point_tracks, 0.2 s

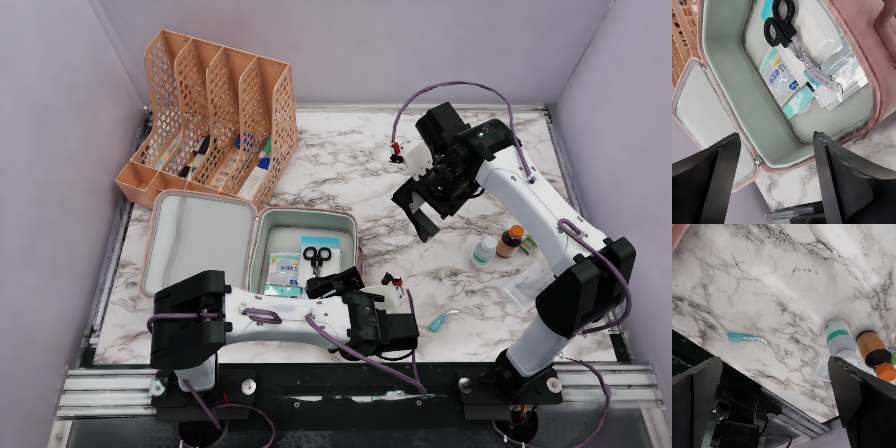R 192 -10 886, -19 34 92, 68 -63 37, 86. L -29 137 892, -16 -36 92, 40 83 39, 61. Camera 968, 1 -50 -87
0: (462.0, 194.0, 0.776)
1: (418.0, 236.2, 0.866)
2: (450.7, 202.1, 0.906)
10: (329.8, 329.2, 0.782)
11: (329.3, 310.0, 0.908)
12: (312.3, 277.9, 0.876)

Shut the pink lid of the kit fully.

0: (462.0, 194.0, 0.776)
1: (417.9, 236.3, 0.866)
2: (450.7, 202.1, 0.906)
10: (333.6, 329.4, 0.757)
11: (335.3, 305.8, 0.882)
12: (315.3, 274.5, 0.848)
